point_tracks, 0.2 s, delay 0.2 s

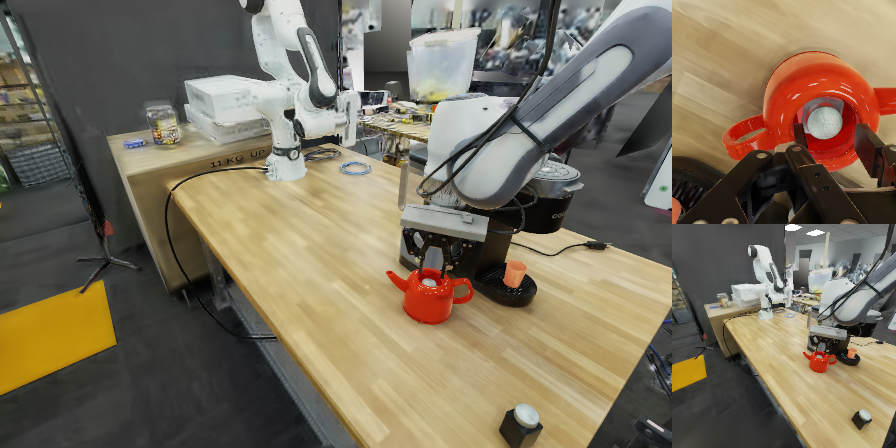R 202 96 685, 1 86 50, -92 -20 35, 41. Camera 536, -2 -87 -50
0: (441.0, 220.0, 0.624)
1: (447.0, 273.3, 0.674)
2: (417.6, 266.2, 0.695)

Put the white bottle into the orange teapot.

0: (464.7, 182.3, 0.563)
1: (481.4, 246.1, 0.606)
2: (427.1, 235.4, 0.641)
